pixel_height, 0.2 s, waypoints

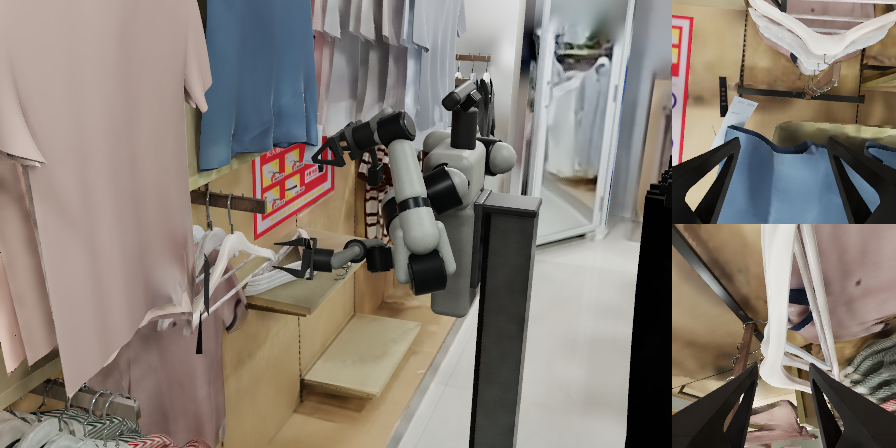R -142 683 1646, -99 -7 8, -10 91 -40, 51. L -24 408 1583, -82 43 37, -38 8 -92, 89. Camera 929, 0 34 94, 100 0 0

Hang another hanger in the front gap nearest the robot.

R289258232521482504501 L325152521500500500499
